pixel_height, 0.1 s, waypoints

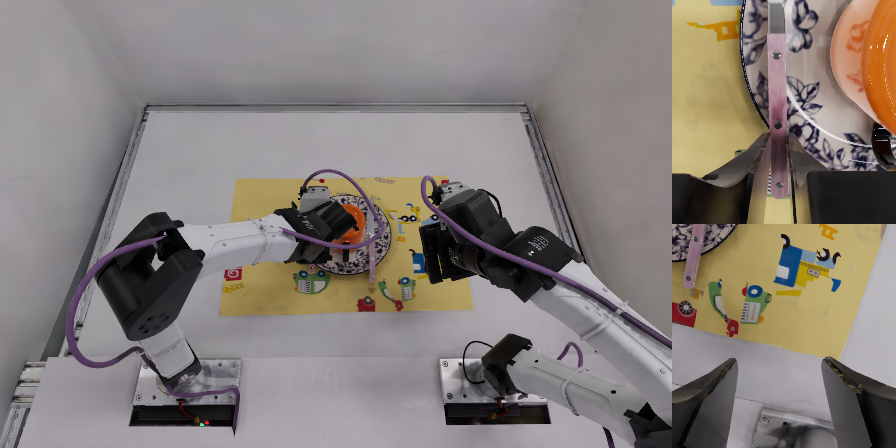R 203 678 299, -15 83 54, 96 0 27, 59. L -53 799 376, -6 84 54, 100 5 4, 12. Camera 851, 0 87 49, 100 0 0

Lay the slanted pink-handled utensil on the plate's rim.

R443261173501500501501 L317247061504497496488
